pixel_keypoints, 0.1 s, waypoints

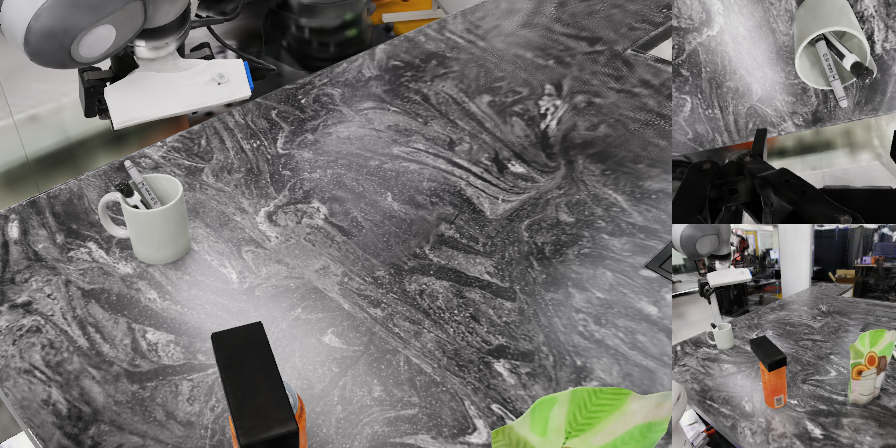R -218 -129 827, -19 40 90, -91 27 -31, 89. Camera 650, 0 -76 -65

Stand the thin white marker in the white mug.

done
